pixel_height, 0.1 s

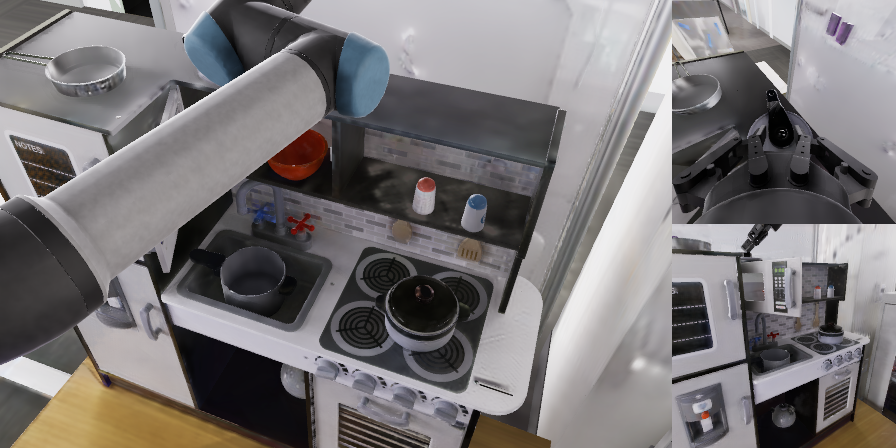R -153 432 836, -41 67 62, 81 -4 59, 45. Camera 850, 0 70 71, 100 0 0

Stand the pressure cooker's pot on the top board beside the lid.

R237040423500500500499
